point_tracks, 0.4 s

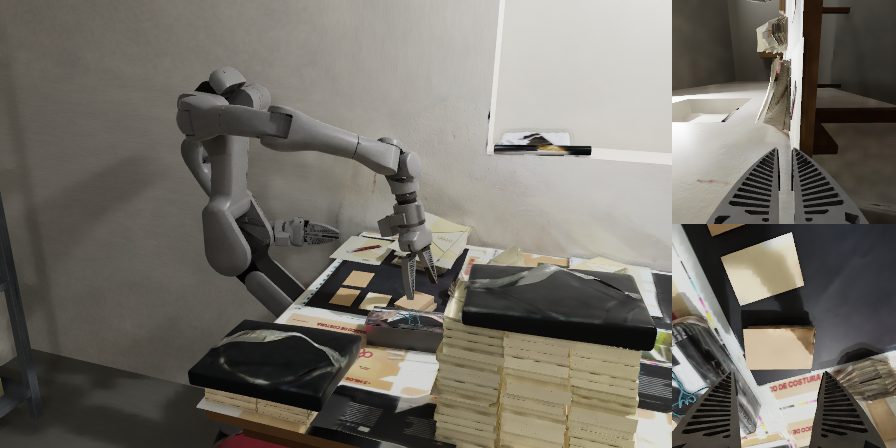R 232 172 1658, 20 96 19, 61 -27 75, 111. L -3 39 2174, 99 6 -14, -1 94 35, 17. Camera 806, 0 -94 -34
0: (414.4, 245.2, 1.634)
1: (409.4, 296.5, 1.609)
2: (433.9, 279.4, 1.706)
10: (301.9, 232.8, 2.191)
11: (335.1, 239.8, 2.181)
12: (335.2, 230.2, 2.168)

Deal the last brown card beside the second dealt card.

0: (413.5, 256.8, 1.646)
1: (408.2, 308.1, 1.620)
2: (433.1, 290.1, 1.719)
10: (301.9, 232.8, 2.191)
11: (335.1, 239.9, 2.181)
12: (335.2, 230.0, 2.168)
